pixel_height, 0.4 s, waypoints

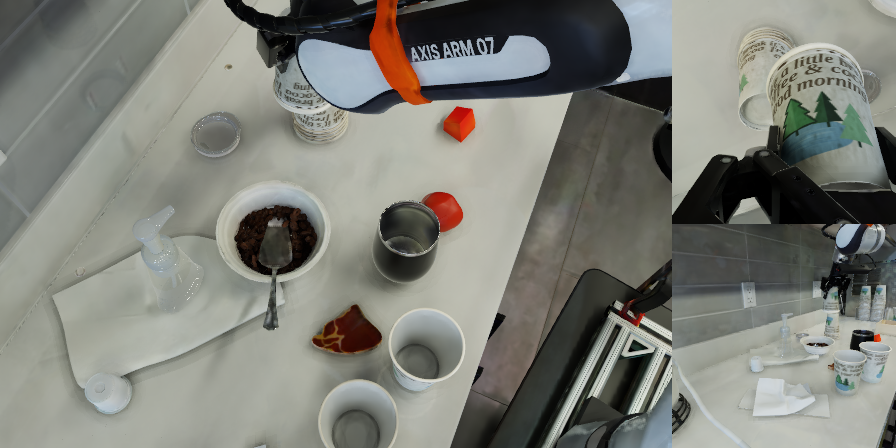R -38 553 534, -21 93 31, -84 -1 -54, 69. Camera 789, 0 88 47, 100 0 0

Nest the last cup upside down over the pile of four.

R316019230500498499499
